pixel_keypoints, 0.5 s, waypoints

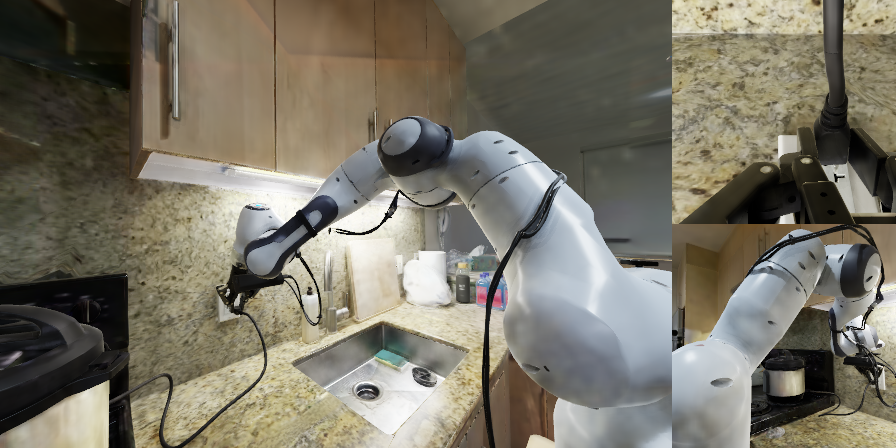R -309 257 741, -31 89 35, -73 1 -68, 21. Camera 441, -1 -100 2

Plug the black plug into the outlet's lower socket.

R407578502404623493398626512
